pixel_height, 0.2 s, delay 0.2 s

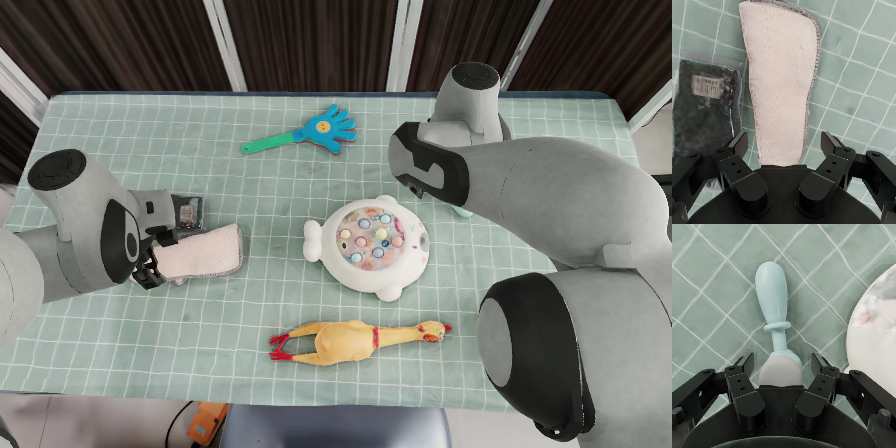R 205 829 465, 0 100 0, -75 0 -66, 68. L -347 782 276, -1 100 0, 28 0 -96, 85. Camera 854, 0 91 40, 100 1 0

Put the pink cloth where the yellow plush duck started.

R440165102500500500500 L163265033500500500501
